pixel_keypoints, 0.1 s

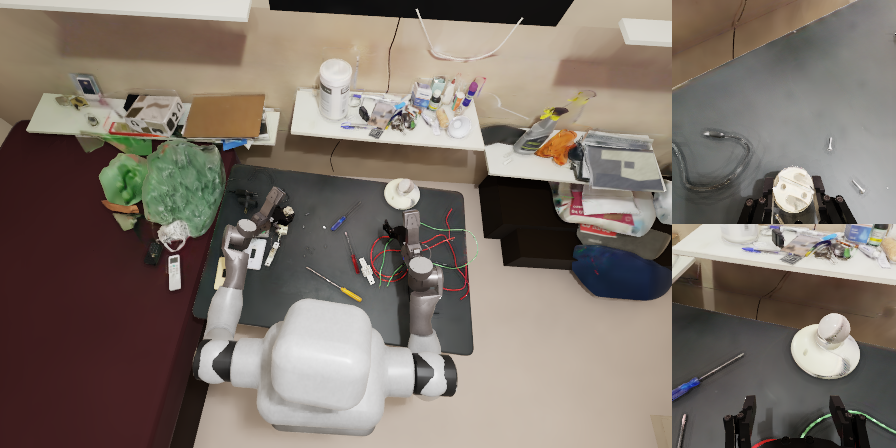R 214 -8 1168, -12 -59 80, 99 -12 6, 70. L -186 -44 1297, 46 -28 84, 78 59 -23, 35. Camera 1238, 2 -36 -93

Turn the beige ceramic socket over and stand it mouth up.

R571533499546501492571494496 L433490475456480476452476472
